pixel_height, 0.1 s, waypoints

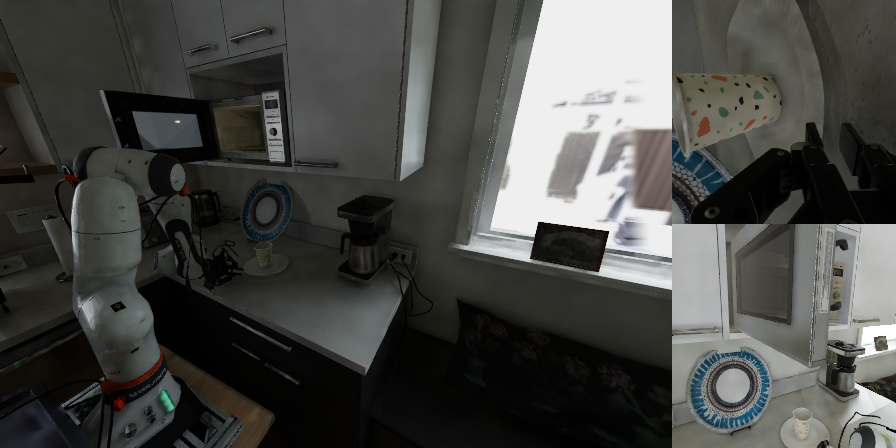R -467 612 978, 57 53 62, -36 85 -39, 22. Camera 646, -1 36 93, 100 2 0

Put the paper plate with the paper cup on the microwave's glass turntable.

R244273020498501501501
